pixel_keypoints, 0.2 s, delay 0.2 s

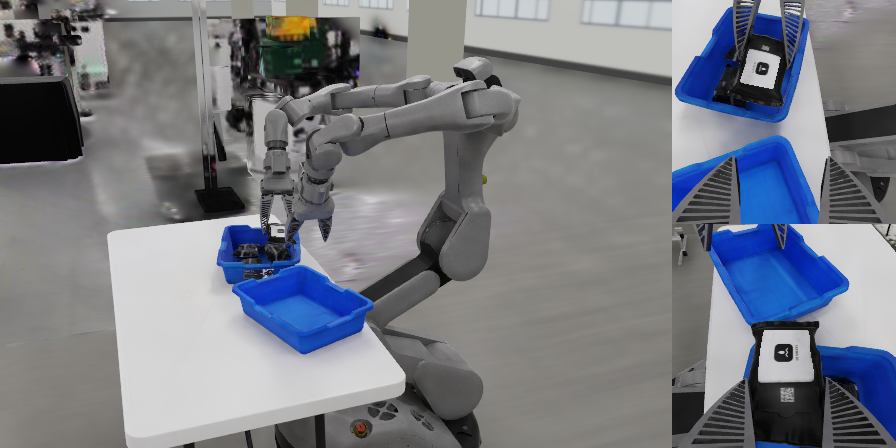R -167 16 1898, 5 96 -26, -99 1 -17, 75. L -79 39 1715, -15 64 76, 95 -11 28, 91. Base. Camera 808, 0 -94 -34

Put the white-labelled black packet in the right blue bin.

R437480529452537528424537530 L483485473498527475454534473 B500500500
